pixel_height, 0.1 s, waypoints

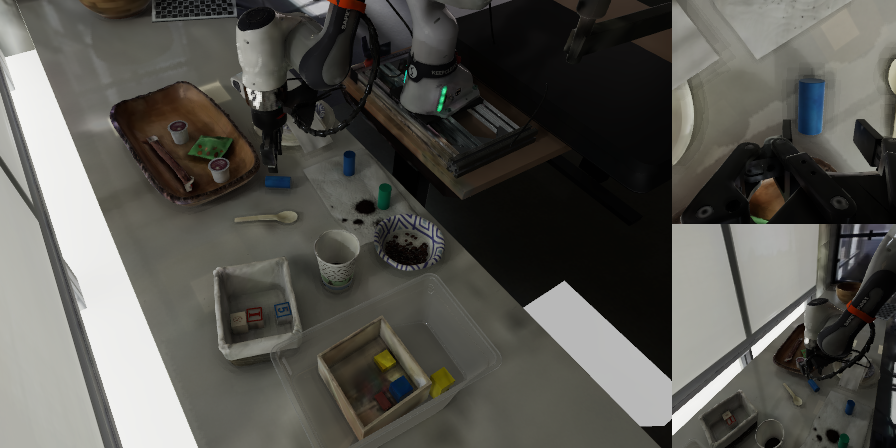R -141 785 870, 0 100 0, -8 0 -100, 57. Camera 871, 0 76 65, 100 0 0

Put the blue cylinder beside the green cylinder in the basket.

R276166070500500500499
